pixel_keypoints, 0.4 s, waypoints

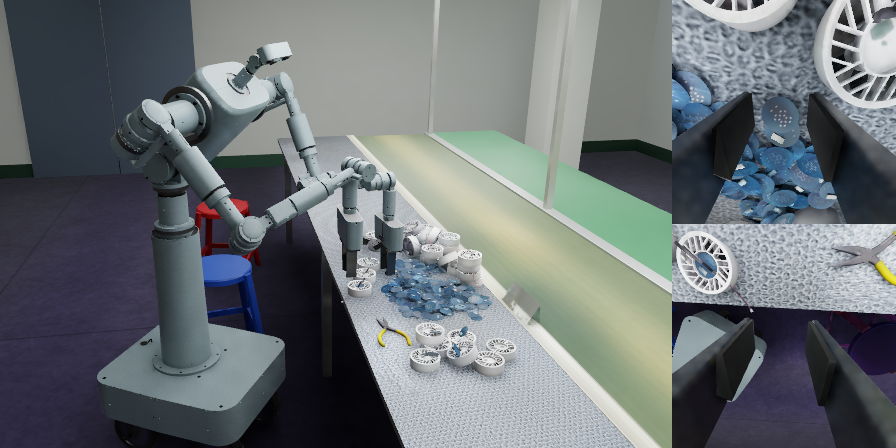R 38 131 1773, 0 94 34, 20 34 -92, 43. L 173 147 2056, 1 94 35, -32 -32 89, 43. Camera 866, 0 -94 -34

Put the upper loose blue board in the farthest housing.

R513509500511562498516573502 L552521501549566499554575504
